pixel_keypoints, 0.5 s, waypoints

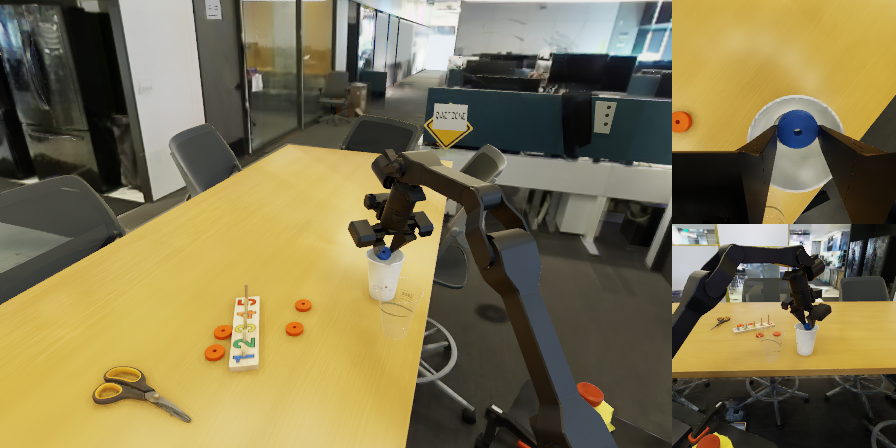R 111 61 924, -16 70 69, 93 -14 35, 33. Camera 559, 3 -91 -42

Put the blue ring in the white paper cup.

R560487506538546506556540503
